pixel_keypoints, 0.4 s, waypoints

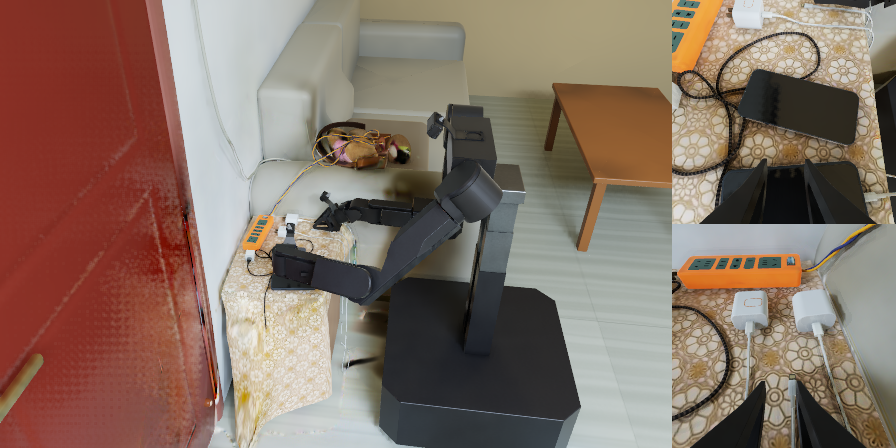R -69 2 2128, -84 32 44, 22 -54 81, 23. L -141 119 1899, 4 19 98, 100 4 -5, 28. Camera 1239, 0 -83 -56

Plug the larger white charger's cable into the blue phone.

R508483501479505499482493503 L452547500465556500448554500
